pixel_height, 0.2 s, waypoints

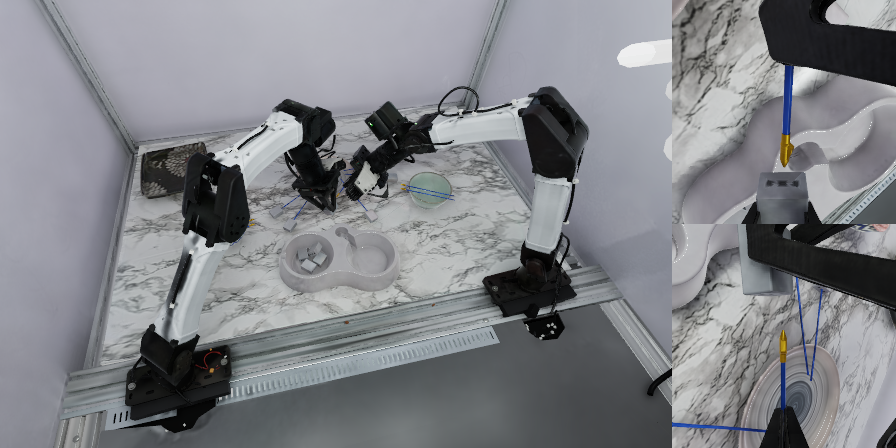R 33 660 629, -68 73 2, -67 -64 38, 1. L -16 660 553, 34 92 -20, 83 -39 -40, 23. Camera 768, 0 80 60, 100 0 0

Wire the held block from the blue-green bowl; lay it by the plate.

R345189100499495501499 L328207107498501500487
